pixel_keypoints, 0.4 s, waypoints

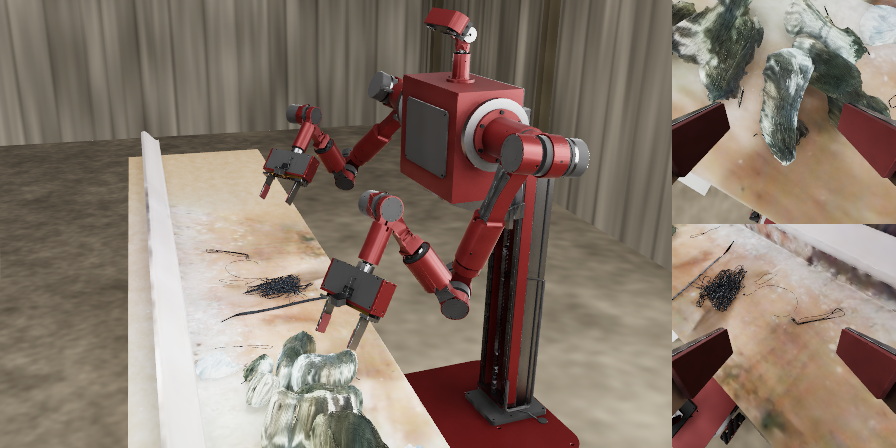R -178 -81 2231, -39 89 -26, -82 -20 54, 92. L 3 232 1567, -39 92 -2, -66 -26 71, 92. Camera 855, 0 -94 -34

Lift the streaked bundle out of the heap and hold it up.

R457408500454465501428455499 L524631517487694517518723520
